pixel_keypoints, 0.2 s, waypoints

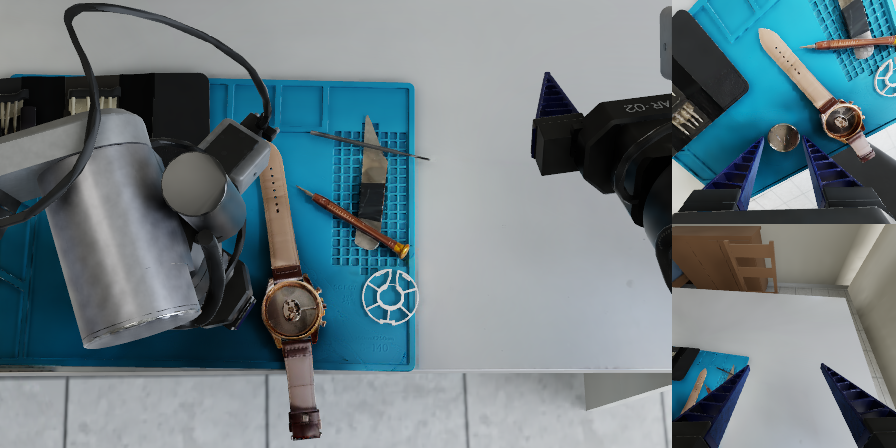R 202 -106 734, -14 -63 77, 99 -14 6, 103. L -115 44 851, 6 12 99, 83 55 -12, 57. Camera 855, 2 -25 -97

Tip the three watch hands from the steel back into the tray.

L328566506402625505321543506
